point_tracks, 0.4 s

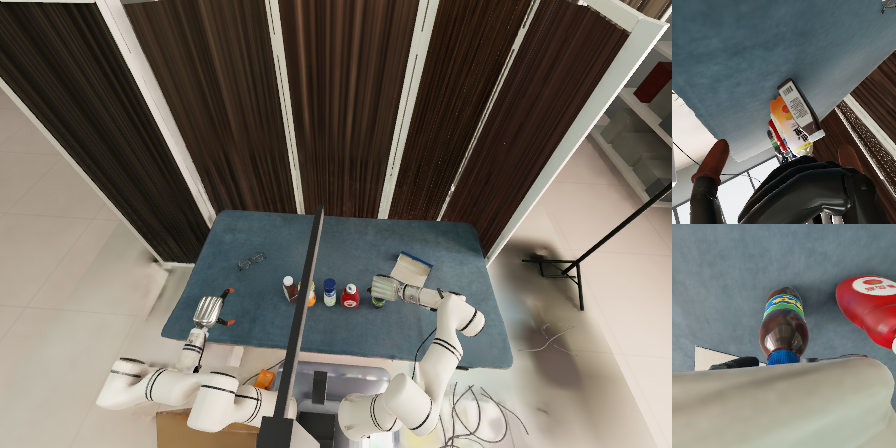R 186 266 1204, 6 35 94, -98 -15 12, 47, tips -3 97 120, -14 136 139, -22 88 97, -31 92 71, -55 89 70. L -407 319 1145, 73 6 68, -9 -98 19, 100, tips 28 65 139, 35 157 145, 43 80 90, 57 86 78, 70 89 63. Camera 1264, 0 -62 -78
0: (384.3, 284.7, 1.092)
1: (389.9, 290.7, 1.200)
2: (373.3, 287.7, 1.208)
3: (-0.003, 0.097, 0.120)
4: (-0.014, 0.136, 0.139)
5: (-0.022, 0.088, 0.097)
6: (-0.031, 0.092, 0.071)
7: (-0.055, 0.089, 0.070)
10: (198.4, 310.5, 1.064)
11: (230.4, 290.5, 1.157)
12: (231.2, 322.4, 1.134)
13: (0.028, 0.065, 0.139)
14: (0.035, 0.157, 0.145)
15: (0.043, 0.080, 0.090)
16: (0.057, 0.086, 0.078)
17: (0.070, 0.089, 0.063)

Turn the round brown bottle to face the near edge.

0: (380.6, 282.1, 1.096)
1: (389.7, 293.9, 1.190)
2: (374.2, 283.8, 1.217)
3: (-0.003, 0.098, 0.119)
4: (-0.014, 0.135, 0.139)
